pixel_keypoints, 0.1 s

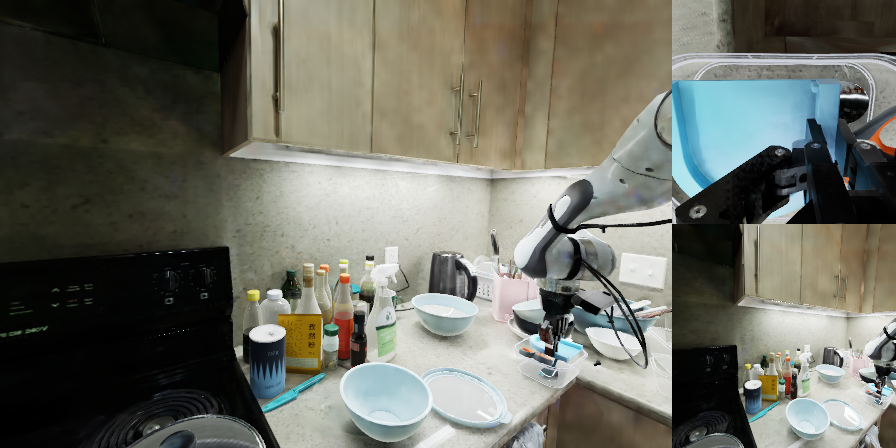R 573 336 746, 0 99 10, -84 6 -54, 13. Camera 469, 2 -100 -9

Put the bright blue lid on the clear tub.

R717624499714686495711690504
